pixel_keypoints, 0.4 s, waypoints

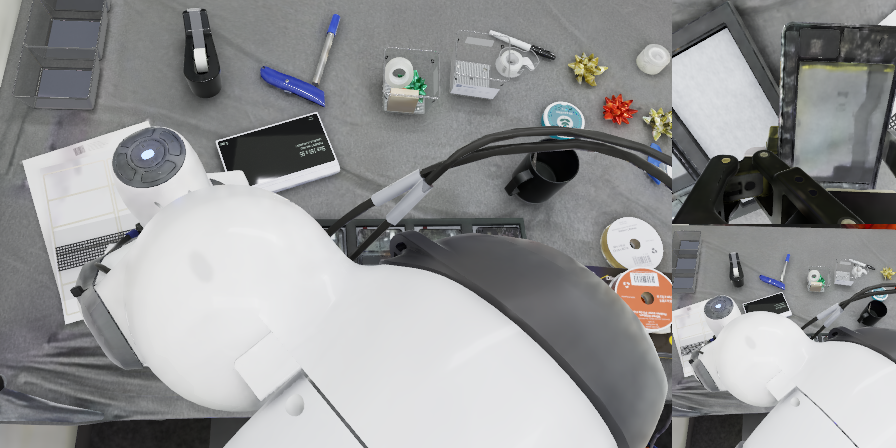R -199 47 842, -7 33 94, -89 -45 9, 76. Camera 899, 7 -35 -93

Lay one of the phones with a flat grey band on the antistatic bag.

R262478511296545504281500512
